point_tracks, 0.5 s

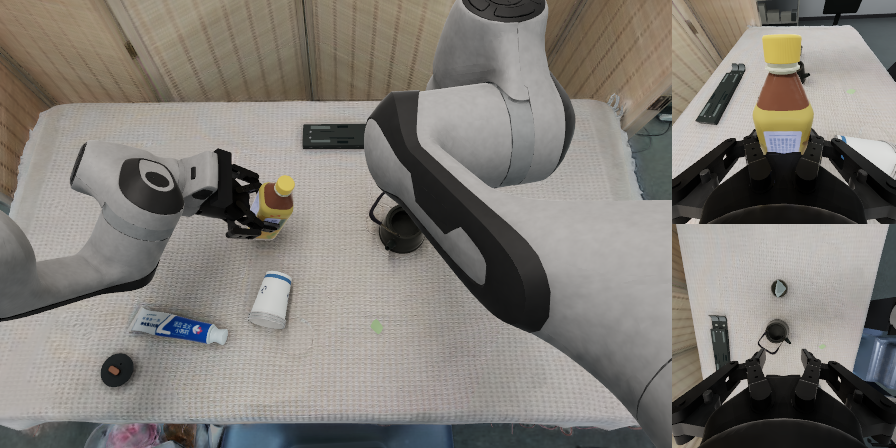R 147 -63 663, 2 39 92, 5 92 -39, 56. L -126 -28 818, 72 17 68, 10 93 -35, 60. Camera 855, -2 -39 -92
0: (448.0, 139.1, 0.553)
1: (427.5, 162.3, 0.678)
2: (434.0, 205.5, 0.648)
10: (213.6, 196.1, 0.737)
11: (271.5, 229.1, 0.804)
12: (269.5, 190.9, 0.832)

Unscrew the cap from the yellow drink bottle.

0: (389.0, 135.0, 0.556)
1: (379.4, 158.9, 0.681)
2: (383.6, 201.7, 0.651)
10: (248.9, 210.6, 0.743)
11: (313.5, 220.4, 0.792)
12: (309.6, 201.4, 0.806)
